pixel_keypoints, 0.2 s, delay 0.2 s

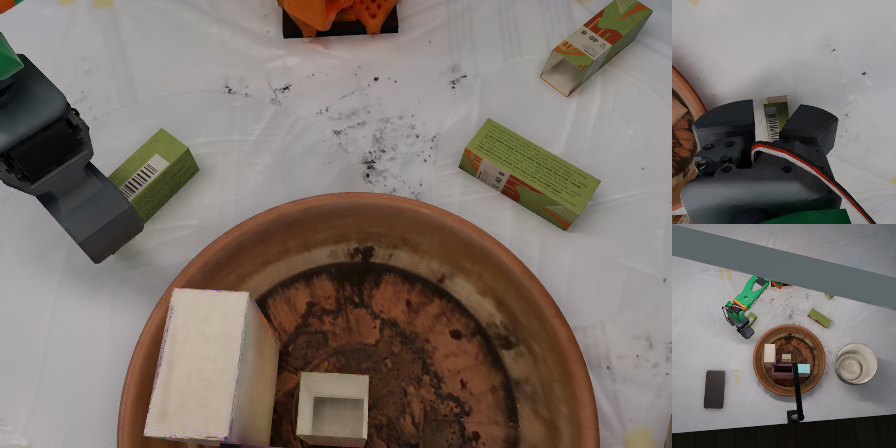R -174 -23 349, -2 48 88, -71 -62 32, 41. Camera 359, -3 -42 -91

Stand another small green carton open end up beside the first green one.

R148283537280513531225425532
